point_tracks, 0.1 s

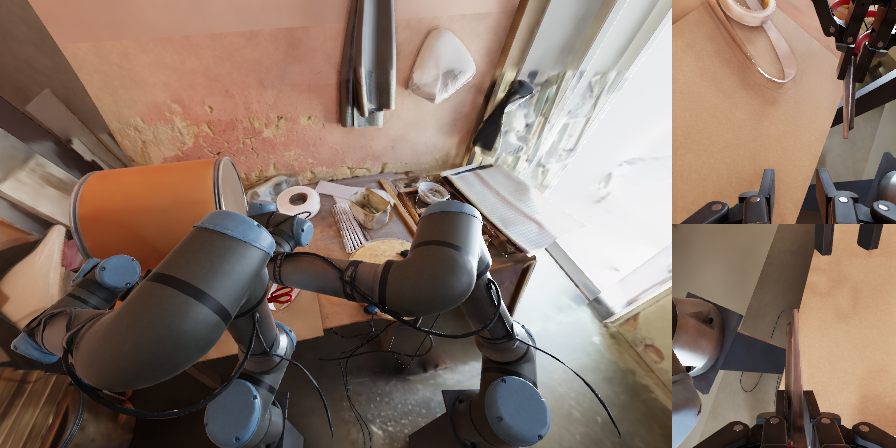R -250 249 820, -16 96 25, -40 -29 87, 15. L -390 270 809, 67 48 56, 55 18 -81, 34. Camera 911, -1 -69 -72
0: (258.1, 269.1, 0.790)
1: (255.5, 308.0, 0.804)
2: (253.9, 301.6, 0.835)
10: (167.2, 300.0, 0.742)
11: (209.2, 316.9, 0.787)
12: (206.4, 308.9, 0.831)

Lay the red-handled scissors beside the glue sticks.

0: (258.2, 269.2, 0.790)
1: (255.2, 306.6, 0.811)
2: (254.3, 303.0, 0.829)
10: (180.3, 299.3, 0.732)
11: (223.0, 315.9, 0.769)
12: (222.0, 306.0, 0.816)
